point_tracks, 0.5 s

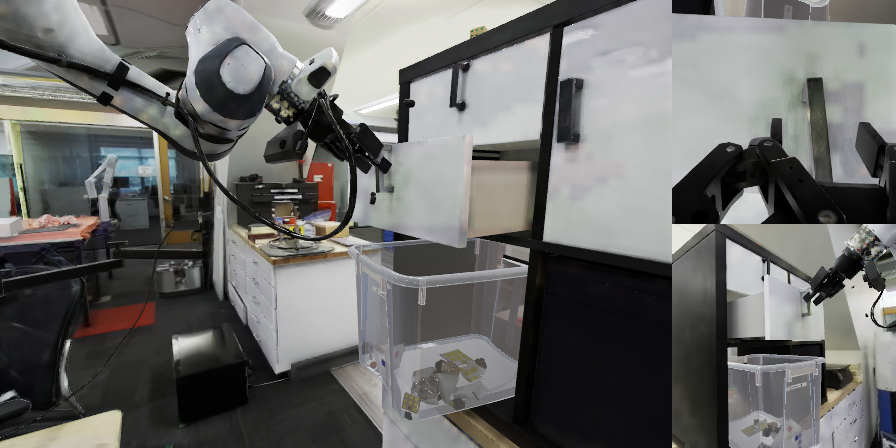R 72 -104 588, 73 50 46, -46 -13 88, 56. Camera 504, 1 -99 -15
0: (326.4, 124.3, 0.532)
1: (387.9, 166.5, 0.555)
2: (363.9, 167.4, 0.621)

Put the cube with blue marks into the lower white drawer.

0: (319.4, 47.5, 0.506)
1: (385.8, 92.0, 0.530)
2: (361.3, 101.2, 0.596)
